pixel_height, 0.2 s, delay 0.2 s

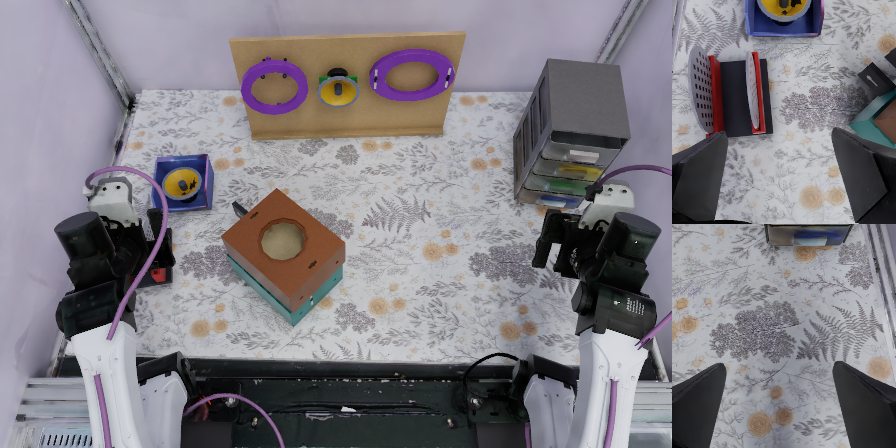R 375 765 393, 12 55 82, 99 1 -15, 80. L -349 766 406, -10 54 83, 99 0 12, 80. Camera 972, -1 87 50, 100 2 0

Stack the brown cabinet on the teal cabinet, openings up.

R564244203499499500501 L142242206500500500499
